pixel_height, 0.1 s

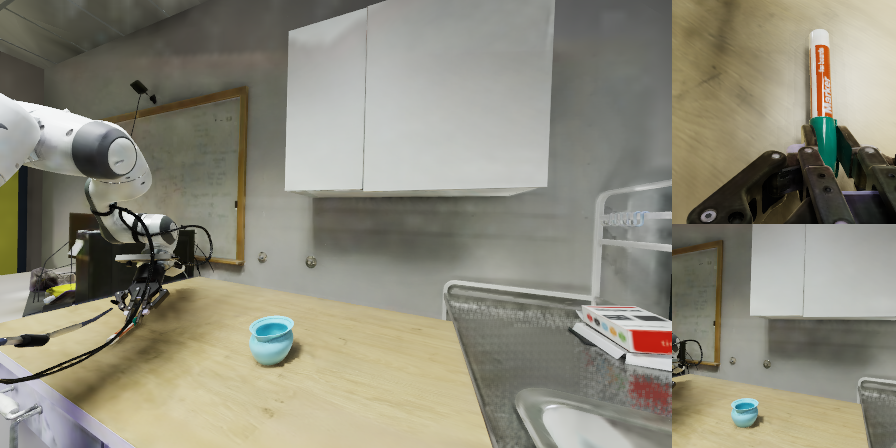R -579 305 626, 21 77 -61, -95 0 -33, 22. Camera 325, 0 1 100, 100 -3 0

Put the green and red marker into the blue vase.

R142307062510500504478
